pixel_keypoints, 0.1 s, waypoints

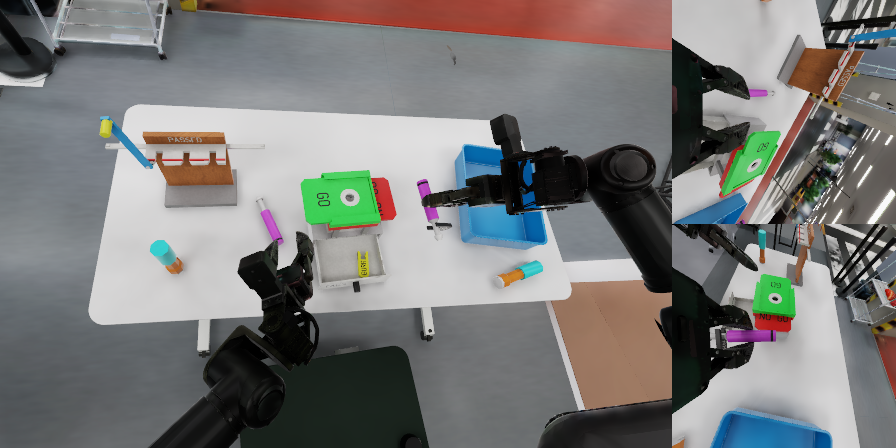R 206 -45 787, -58 11 81, 81 -4 58, 24. L -105 33 773, -11 -60 79, 92 -37 -15, 47. Camera 850, 16 -39 -91

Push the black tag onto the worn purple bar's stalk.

R656445535605460546611458527 L447559512461501523431521517
